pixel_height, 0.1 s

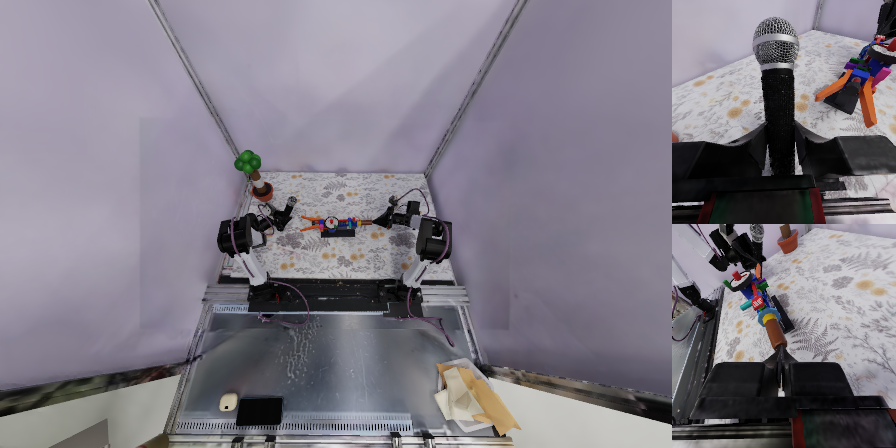R 201 875 522, -95 14 27, 30 38 87, 0. L -258 888 566, 76 4 65, 66 -4 -75, 37. Camera 972, 0 87 50, 100 0 0

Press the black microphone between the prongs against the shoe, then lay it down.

R375221097500500500500 L288215086501503500463
